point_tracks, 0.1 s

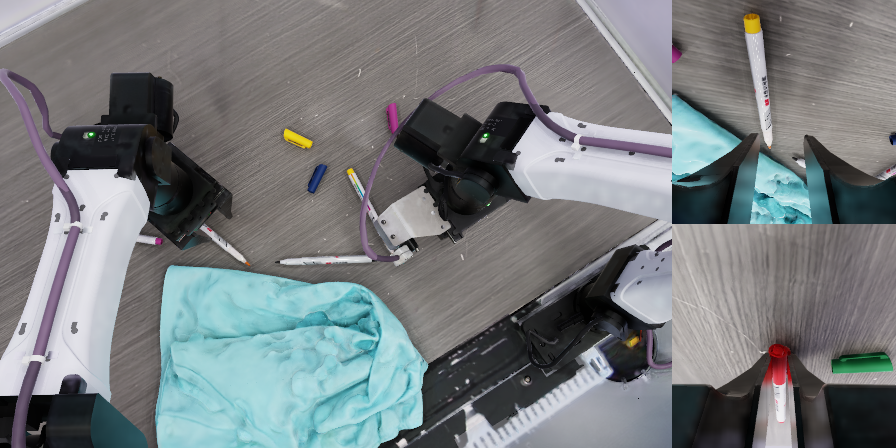R 184 -39 766, 0 20 98, -54 -82 17, 13. L -160 -4 726, 2 13 99, 65 -76 8, 35. Camera 759, 0 -19 -98
0: (497.0, 168.7, 0.649)
1: (479.7, 204.9, 0.763)
2: (465.5, 185.2, 0.769)
10: (183.5, 206.4, 0.607)
11: (224.4, 204.9, 0.728)
12: (196.0, 237.4, 0.723)

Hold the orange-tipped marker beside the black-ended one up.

0: (497.2, 168.5, 0.649)
1: (477.0, 201.1, 0.764)
2: (468.3, 189.0, 0.768)
10: (183.7, 207.2, 0.607)
11: (223.2, 205.4, 0.728)
12: (194.2, 238.3, 0.723)
